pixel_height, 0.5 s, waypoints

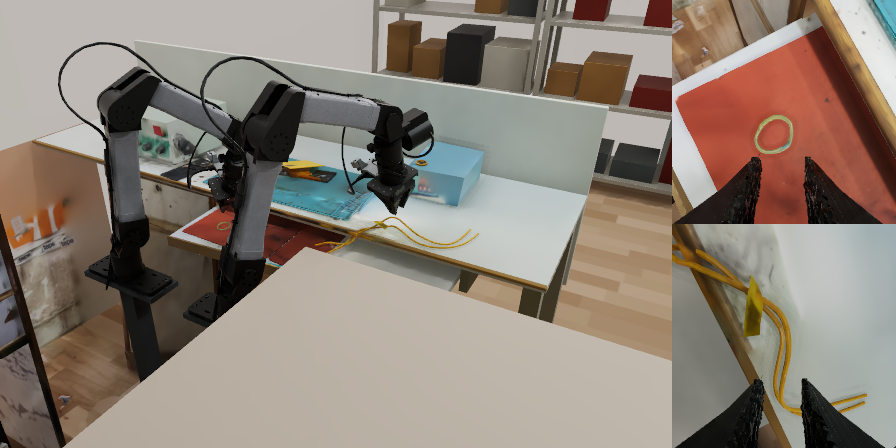R 136 592 1143, 16 95 28, 72 -31 62, 26. L -274 655 1267, -28 87 41, 85 2 53, 30. Camera 724, 0 49 87, 100 0 0

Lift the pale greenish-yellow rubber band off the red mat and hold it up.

R399218096501500498499 L229219023501502499499
